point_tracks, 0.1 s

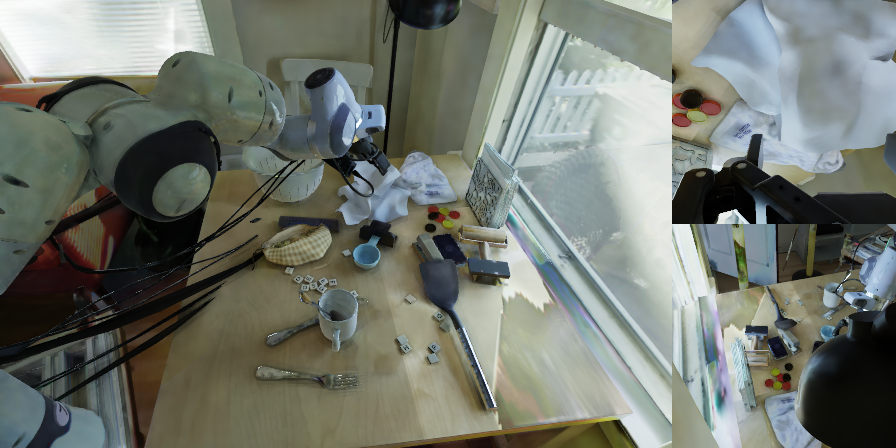R 107 -165 972, 41 38 83, -63 -53 56, 88. Camera 706, -2 -73 -69
0: (358.5, 141.5, 0.872)
1: (387.3, 174.5, 0.941)
2: (360.7, 157.8, 1.002)

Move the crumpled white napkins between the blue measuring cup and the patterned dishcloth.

0: (351.5, 139.4, 0.847)
1: (381.8, 173.2, 0.917)
2: (354.5, 156.7, 0.977)
